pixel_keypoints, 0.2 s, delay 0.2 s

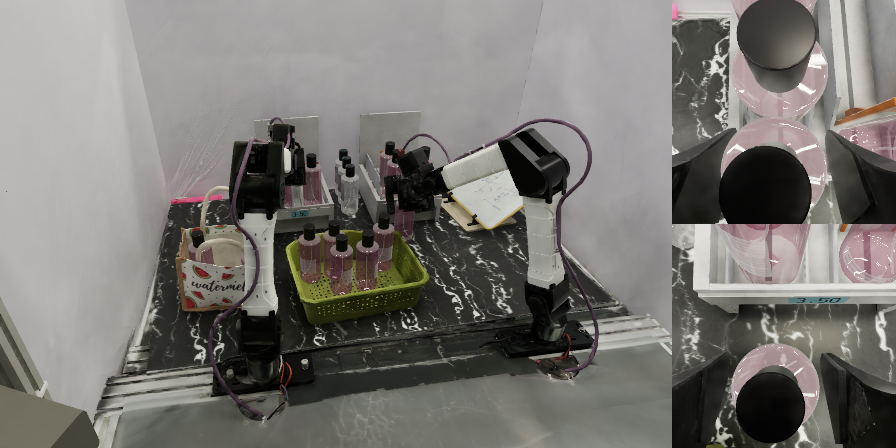R 193 -45 1331, -13 5 99, 99 -8 13, 75. L -154 -120 1334, -15 -3 99, 99 -9 15, 70. Camera 776, 0 -84 -54

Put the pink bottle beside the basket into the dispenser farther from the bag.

R579476507562482510571481503 L449426437462429443432432443
